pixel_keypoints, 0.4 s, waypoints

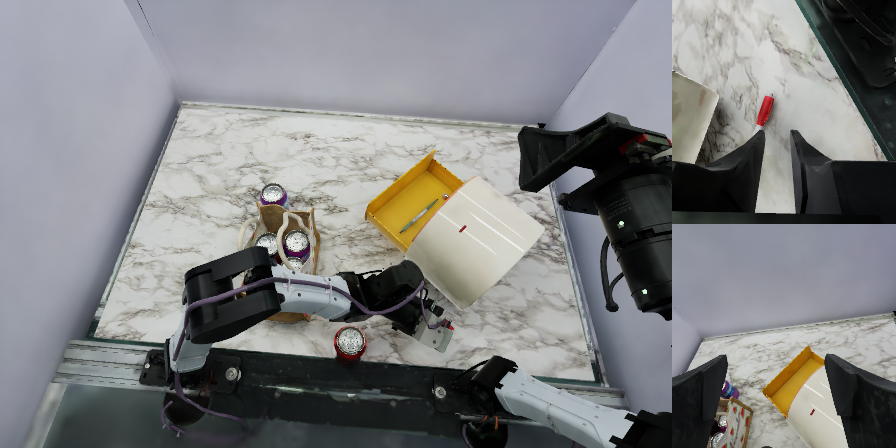R 259 -93 413, -2 -89 46, 96 12 27, 90. L 207 221 798, 82 48 30, -46 87 -15, 24. Camera 855, 2 -48 -88

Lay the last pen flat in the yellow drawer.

R769520500690362499767388500 L561612519599663511610631509
